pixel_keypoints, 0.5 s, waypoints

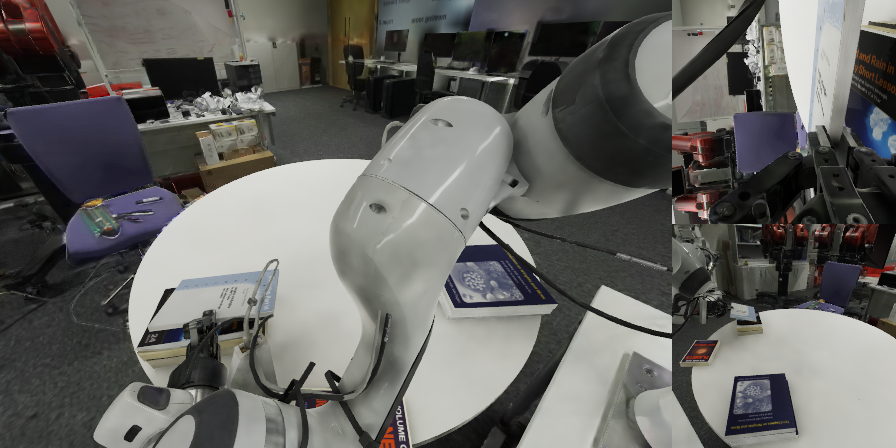R -221 168 472, -29 -37 88, 6 91 40, 11. Camera 562, -3 -80 -60

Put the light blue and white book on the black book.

R351719627358634599361645590
